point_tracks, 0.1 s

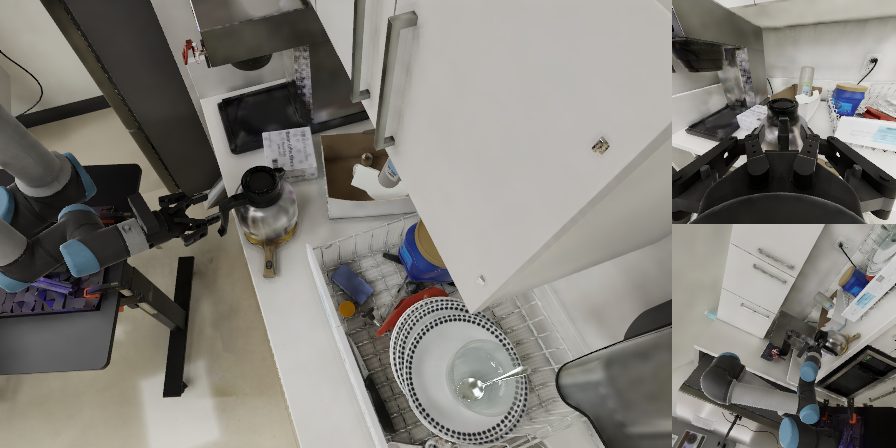R -299 -38 1007, 77 -38 51, 59 72 -36, 55. Camera 1076, 0 -46 -89
0: (157.7, 227.4, 0.946)
1: (200.5, 196.5, 1.020)
2: (216.1, 219.3, 0.993)

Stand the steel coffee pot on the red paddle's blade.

0: (151.5, 227.8, 0.934)
1: (195.4, 196.5, 1.008)
2: (211.0, 219.7, 0.980)
